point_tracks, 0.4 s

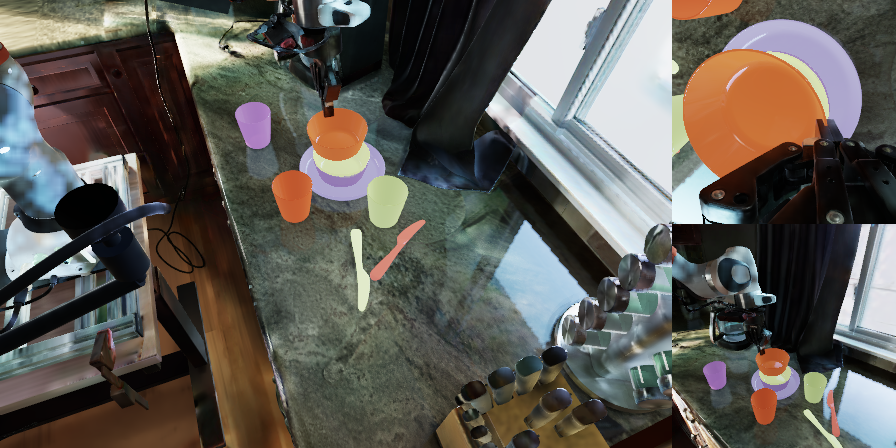R -17 -232 861, 7 77 63, -31 -59 75, 2. Camera 670, 0 -61 -79
0: (322.5, 49.9, 0.785)
1: (329.6, 112.6, 0.853)
2: (326.3, 108.4, 0.869)

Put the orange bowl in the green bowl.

0: (326.5, 48.8, 0.787)
1: (333.6, 111.6, 0.853)
2: (330.5, 108.0, 0.869)
